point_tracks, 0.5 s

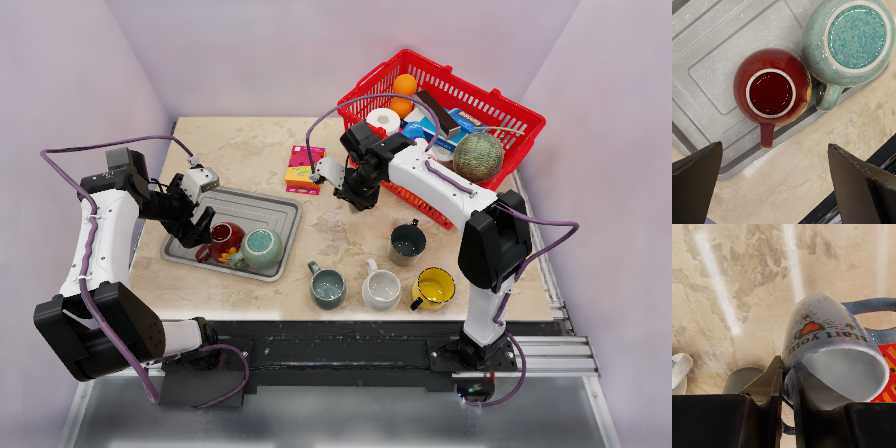R 58 -47 849, -33 32 89, 21 -89 40, 8. L -317 3 779, 41 9 91, 68 64 -37, 83. Camera 855, 0 -48 -88
0: (379.8, 185.5, 0.742)
1: (357.7, 210.3, 0.844)
2: (359.8, 200.7, 0.855)
10: (151.9, 220.2, 0.670)
11: (211.1, 239.8, 0.759)
12: (187.6, 211.4, 0.798)

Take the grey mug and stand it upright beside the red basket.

0: (377.0, 191.1, 0.759)
1: (362.7, 217.6, 0.861)
2: (363.8, 210.9, 0.870)
10: (151.7, 223.5, 0.691)
11: (204.2, 249.8, 0.781)
12: (184.7, 219.6, 0.821)
